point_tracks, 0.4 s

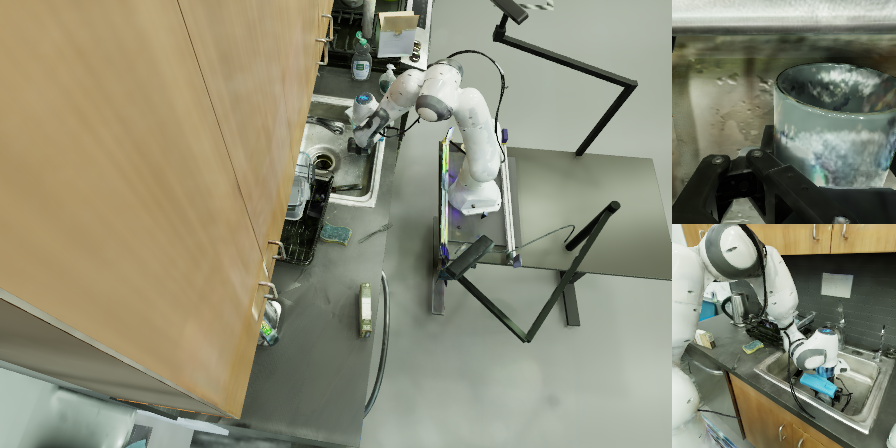R 110 -353 2210, 1 40 92, -18 90 -39, 77. Camera 1856, 1 -45 -89
0: (361.4, 131.1, 2.100)
1: (362.1, 137.3, 2.229)
2: (358.6, 155.3, 2.191)

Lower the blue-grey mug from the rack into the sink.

0: (360.3, 130.7, 2.098)
1: (360.0, 135.8, 2.230)
2: (356.4, 156.1, 2.187)
